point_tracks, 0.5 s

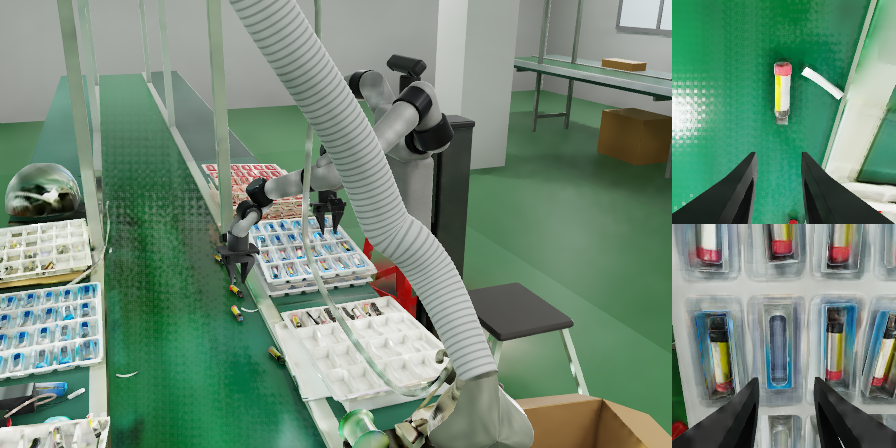R -22 21 2047, 3 99 15, -96 7 -29, 34. L -265 150 1785, -6 95 31, 90 -8 43, 27. Camera 864, 0 -94 -34
0: (327.5, 192.1, 2.029)
1: (337.2, 230.2, 2.055)
2: (320.3, 231.6, 2.040)
10: (238.2, 237.8, 1.748)
11: (245.9, 278.9, 1.796)
12: (228.9, 280.9, 1.775)

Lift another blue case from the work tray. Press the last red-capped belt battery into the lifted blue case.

0: (328.6, 200.0, 2.037)
1: (339.0, 237.6, 2.064)
2: (321.9, 239.3, 2.048)
10: (236.8, 253.9, 1.769)
11: (244.5, 294.1, 1.816)
12: (227.8, 296.3, 1.797)
